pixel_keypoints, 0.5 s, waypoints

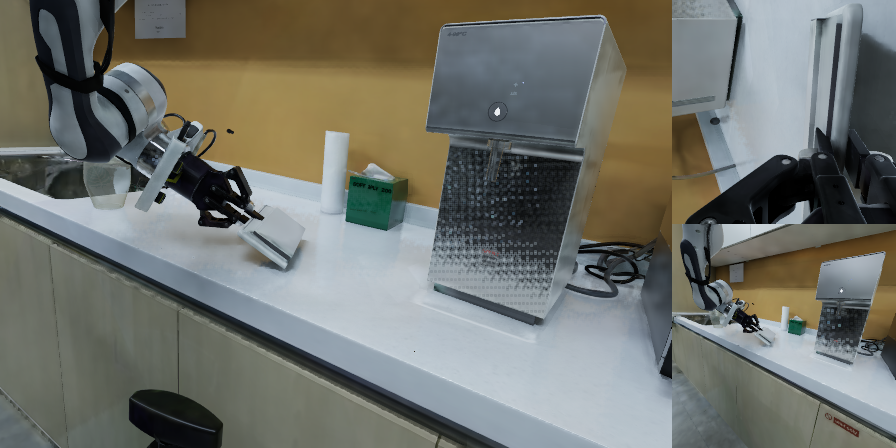R -148 -6 751, 82 56 11, -57 77 28, 11. Camera 268, 9 -96 -27

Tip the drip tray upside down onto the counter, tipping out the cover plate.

R364443517421494520414506515
